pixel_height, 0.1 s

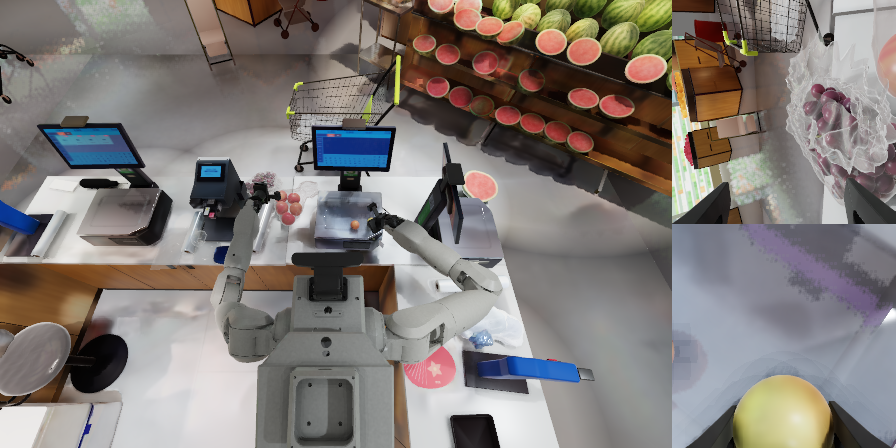R 178 1293 720, -34 80 49, 83 0 57, 46. L -387 1253 916, 9 46 88, -2 89 -46, 59. Camera 1471, -1 88 48, 100 1 0

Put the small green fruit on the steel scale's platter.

R372222178499500499522 L266187218500500500501
